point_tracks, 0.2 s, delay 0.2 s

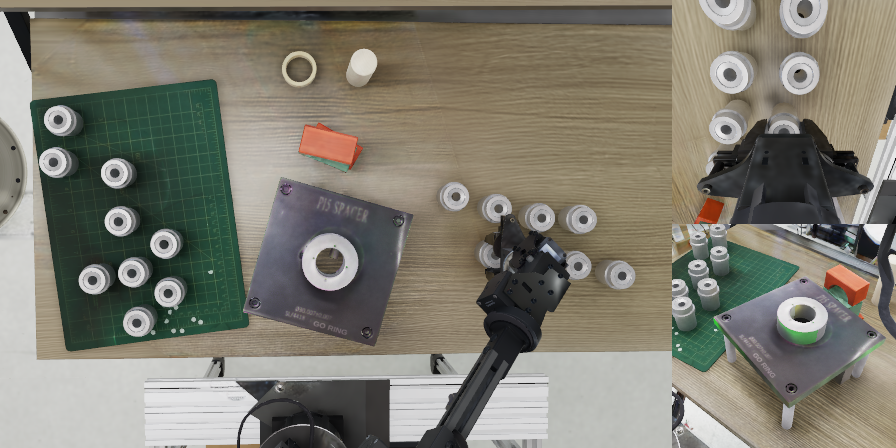R 187 37 827, -3 -5 100, 1 100 5, 30. Camera 866, 5 5 -100
0: (529.6, 267.7, 0.707)
1: (498.3, 234.5, 0.826)
2: (498.1, 277.3, 0.829)

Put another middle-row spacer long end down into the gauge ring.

0: (526.5, 273.5, 0.661)
1: (494.3, 249.7, 0.780)
2: (494.3, 268.0, 0.781)
